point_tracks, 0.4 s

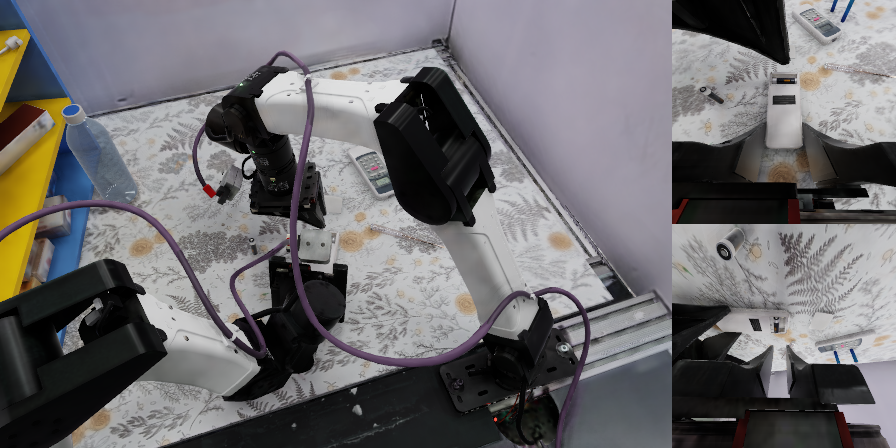R -33 -11 779, 13 57 81, 9 -82 56, 20. L -34 90 767, 12 -54 83, 99 10 -8, 55. Camera 702, 0 -57 -82
0: (301.8, 168.5, 0.681)
1: (314.4, 227.1, 0.768)
2: (317.1, 207.1, 0.790)
10: (301.3, 334.8, 0.668)
11: (337.7, 282.3, 0.764)
12: (291.9, 277.5, 0.770)

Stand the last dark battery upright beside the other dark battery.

0: (292.4, 174.9, 0.686)
1: (307.2, 232.4, 0.772)
2: (309.2, 212.8, 0.794)
10: (301.3, 334.8, 0.668)
11: (333.2, 281.8, 0.765)
12: (296.4, 277.9, 0.770)
